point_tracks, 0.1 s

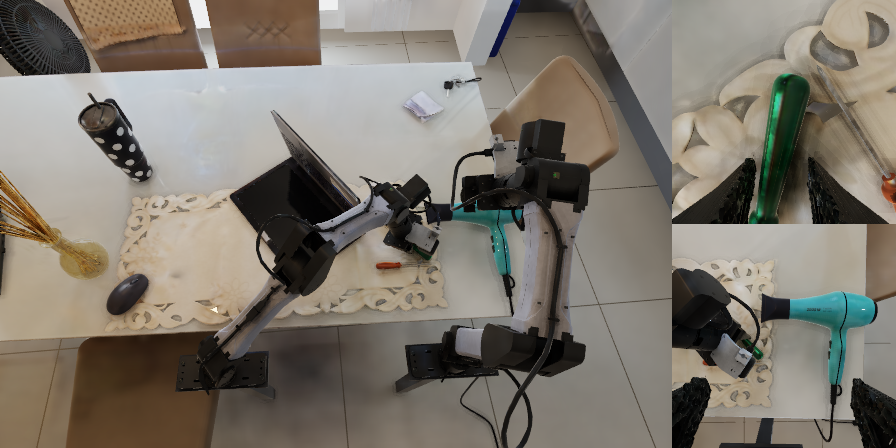R 306 -58 799, -3 1 100, 100 -5 3, 94. L 204 57 1068, 41 51 76, -50 82 -28, 37. Camera 996, 1 -45 -89
0: (515.7, 189.9, 0.679)
1: (459.0, 196.9, 0.797)
2: (514.3, 194.1, 0.801)
10: (398.4, 222.6, 0.977)
11: (406.3, 254.0, 1.060)
12: (415.7, 236.4, 1.076)

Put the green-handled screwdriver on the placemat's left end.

10: (399.4, 224.5, 0.986)
11: (407.8, 254.0, 1.071)
12: (416.0, 238.0, 1.085)
